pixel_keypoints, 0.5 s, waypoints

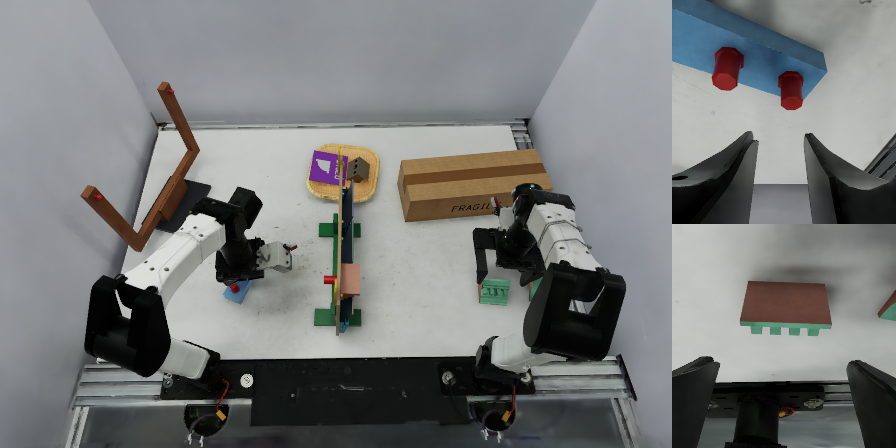R 380 123 938, 1 50 86, 100 6 -5, 89. L -241 116 942, 1 53 85, 8 85 -52, 35. Camera 959, -2 -51 -86

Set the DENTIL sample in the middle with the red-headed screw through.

R678553533636582530685587529 L383555532396604530399568531
